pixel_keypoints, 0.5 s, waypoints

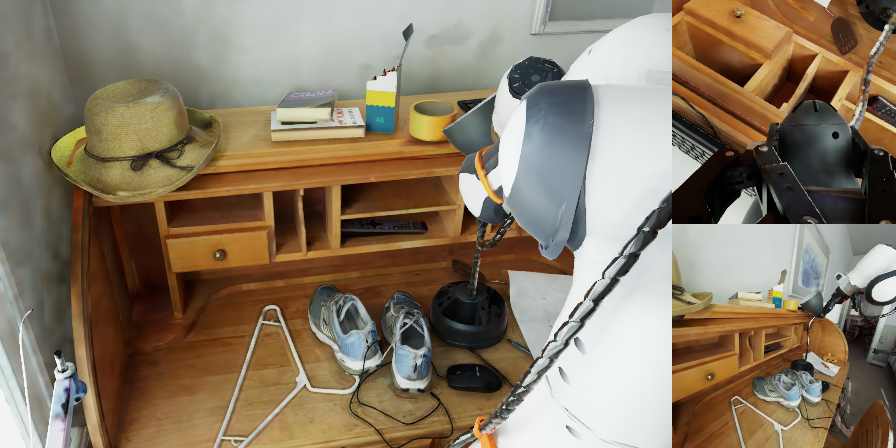R 309 -103 1074, 19 22 96, -84 55 4, 53. Camera 908, 0 -84 -54

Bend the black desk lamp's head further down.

R670373507677402504662419503
